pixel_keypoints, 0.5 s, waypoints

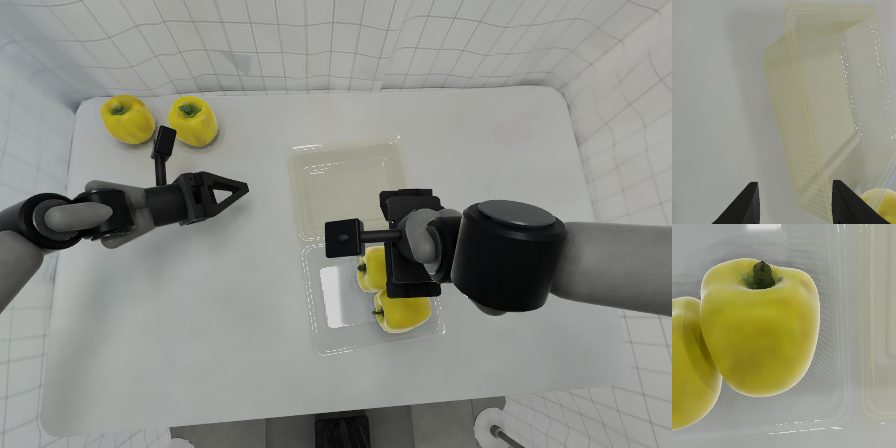R 85 37 483, -12 23 97, -4 -97 22, 89. L -160 -55 554, 77 -25 59, 58 -10 -81, 28. Camera 621, 6 -23 -97

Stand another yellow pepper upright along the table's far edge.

R569555561543622554545509545 L365472583443455544437470539
